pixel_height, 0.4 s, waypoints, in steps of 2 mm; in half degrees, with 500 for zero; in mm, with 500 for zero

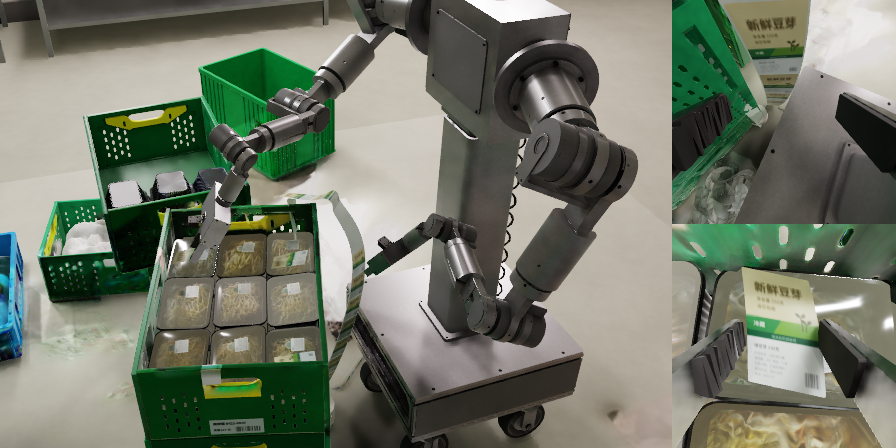R -360 1148 1556, -50 87 -4, -12 -2 99, 53. L 118 1270 1656, -40 78 49, 73 -6 68, 76. Camera 1905, 0 56 83, 100 0 0

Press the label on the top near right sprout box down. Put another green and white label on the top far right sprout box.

R195254372500500500497 L379265318500500500499
